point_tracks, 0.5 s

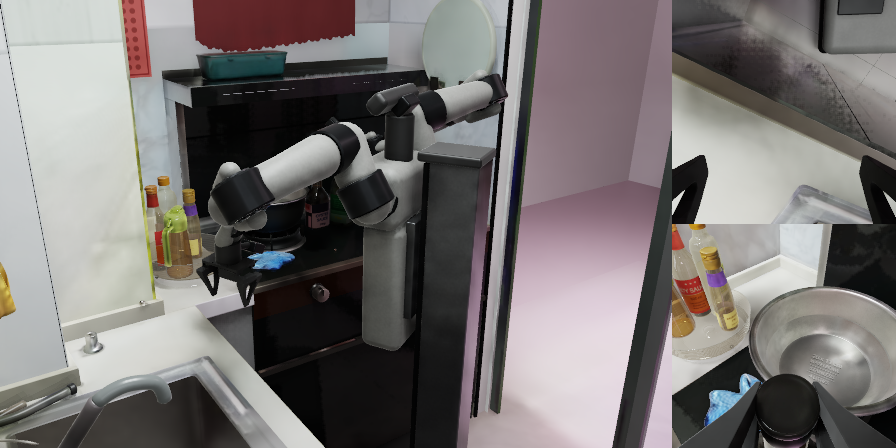R -59 -174 1776, -93 25 28, 19 -33 92, 30. L -239 163 1391, -3 93 37, 86 21 -46, 89. Base. Camera 725, 0 -94 -34
0: (354.4, 151.6, 1.742)
1: (313.5, 165.6, 1.753)
2: (317.3, 161.4, 1.799)
10: (228.0, 247.4, 1.347)
11: (249.3, 302.5, 1.366)
12: (211.3, 289.8, 1.417)
base: (0.000, 0.000, 0.000)

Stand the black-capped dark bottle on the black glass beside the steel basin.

0: (362.0, 149.7, 1.857)
1: (326.3, 159.7, 1.903)
2: (328.9, 158.3, 1.920)
10: (227.9, 247.4, 1.347)
11: (249.3, 302.5, 1.366)
12: (211.3, 289.9, 1.417)
base: (0.000, 0.000, -0.001)
